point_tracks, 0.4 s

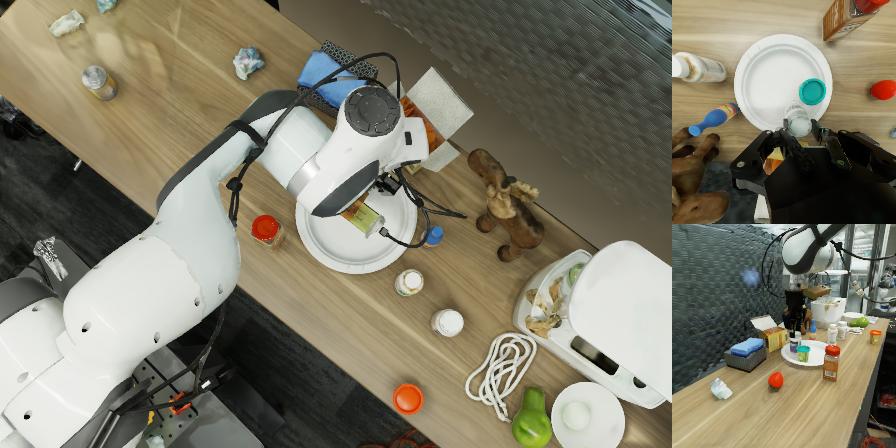R 44 -81 1145, 0 17 99, -79 -61 10, 39. Camera 1212, 0 -16 -99
0: (365.3, 157.4, 1.027)
1: (375.7, 186.6, 1.142)
2: (348.2, 165.7, 1.148)

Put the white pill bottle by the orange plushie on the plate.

0: (365.9, 157.5, 1.024)
1: (366.9, 179.6, 1.142)
2: (357.5, 172.4, 1.144)
